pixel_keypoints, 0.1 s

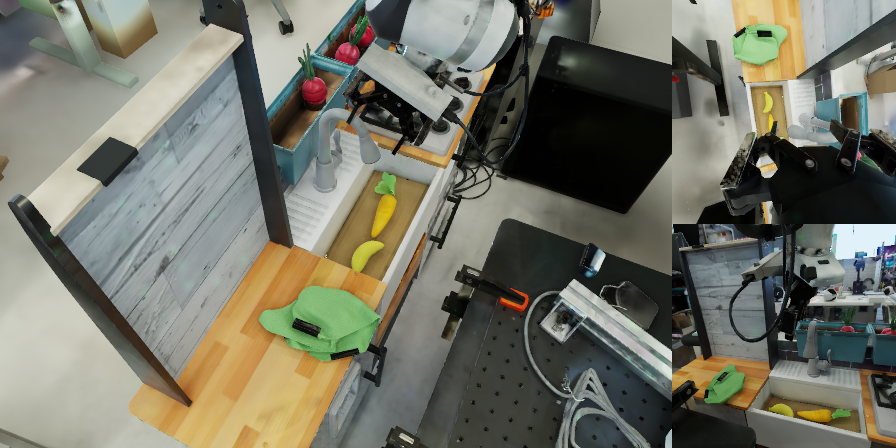R 60 -146 888, -38 61 70, -82 -57 5, 84. Camera 857, 0 -58 -81

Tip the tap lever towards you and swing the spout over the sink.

R577233498564344499521300498
